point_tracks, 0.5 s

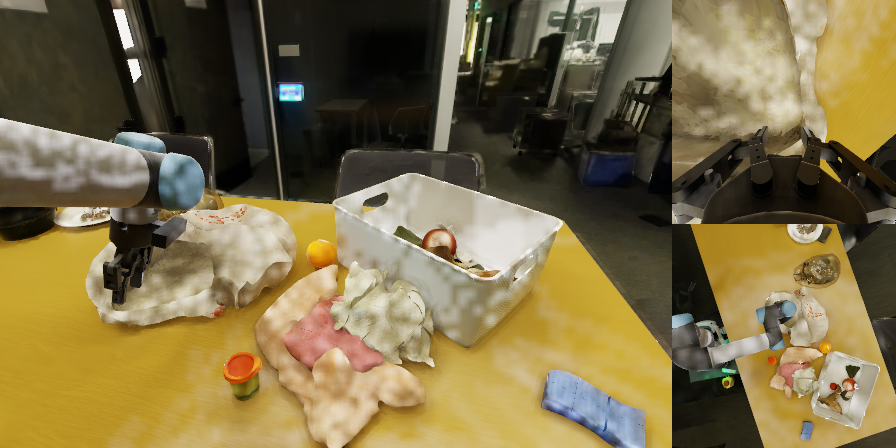R -413 127 661, -28 90 32, 3 34 -94, 52. Camera 470, -3 -88 -48
0: (133.4, 233.9, 0.623)
1: (137.8, 278.9, 0.695)
2: (117.4, 297.9, 0.627)

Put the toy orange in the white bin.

0: (139.7, 216.3, 0.615)
1: (145.8, 261.7, 0.696)
2: (120.7, 283.7, 0.611)
